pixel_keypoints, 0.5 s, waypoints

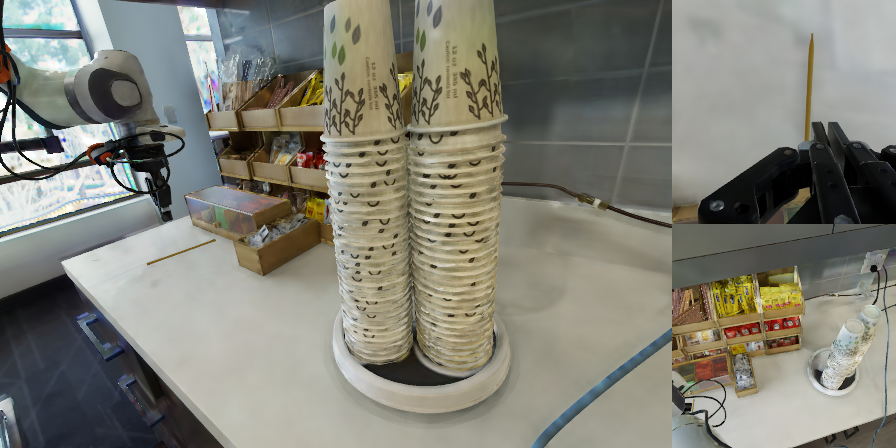R -405 -20 783, 11 92 38, -64 -23 73, 8. Camera 341, -11 -92 -38

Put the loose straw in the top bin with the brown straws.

R333471553349541545345535555
